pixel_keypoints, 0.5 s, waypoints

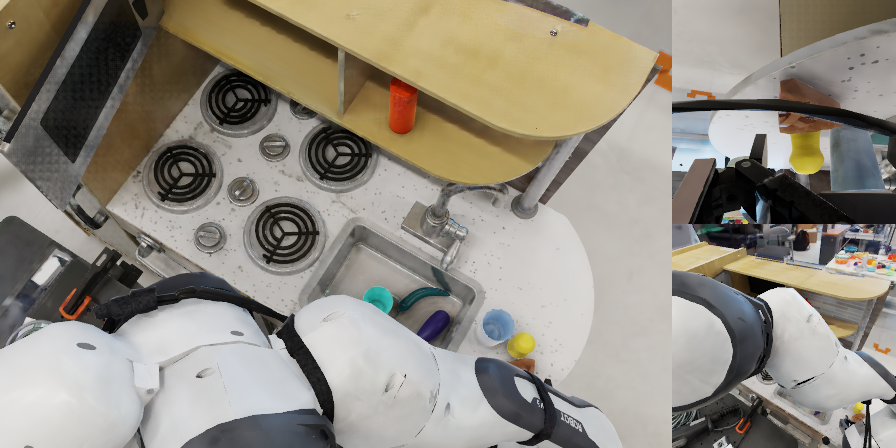R 259 227 1024, 12 -41 90, -98 -18 5, 87. Camera 1078, 0 -35 -94

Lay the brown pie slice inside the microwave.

R687795530713728527646707529
